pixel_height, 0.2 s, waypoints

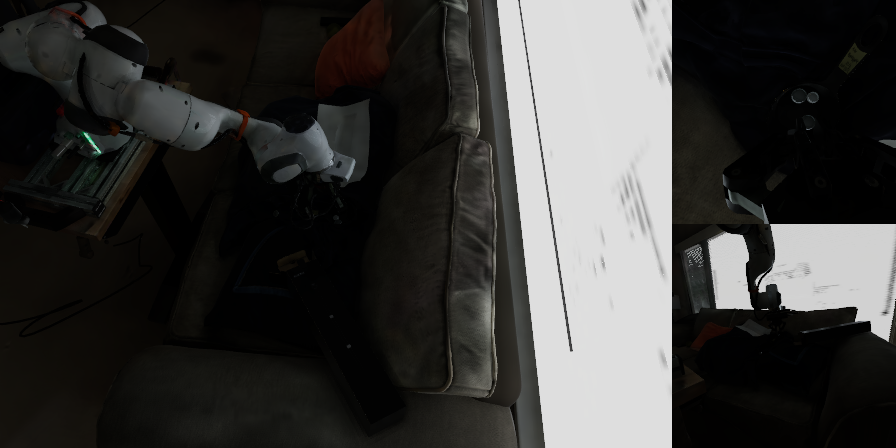R 14 1134 789, 30 95 -2, -38 14 92, 17. Camera 1269, 0 84 54, 100 0 0

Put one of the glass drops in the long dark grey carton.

R333202180485481510483
